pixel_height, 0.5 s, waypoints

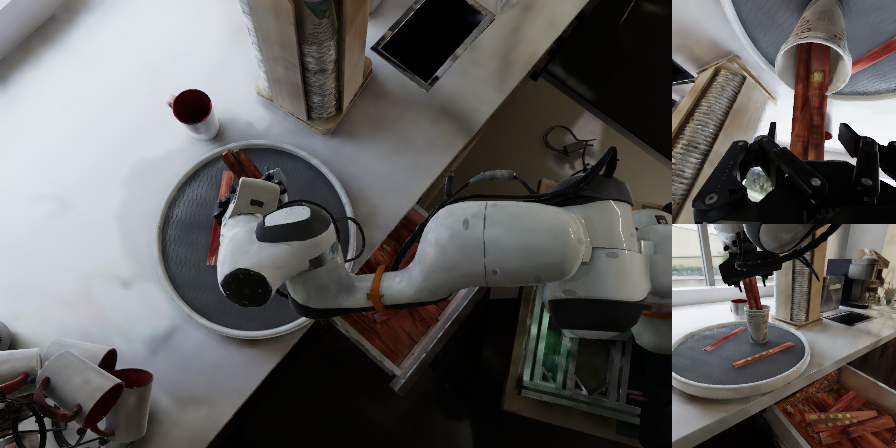R -162 923 314, -12 70 70, -88 24 -40, 71. Camera 1131, 0 97 24, 100 0 0

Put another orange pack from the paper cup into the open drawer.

R248172178499499504499
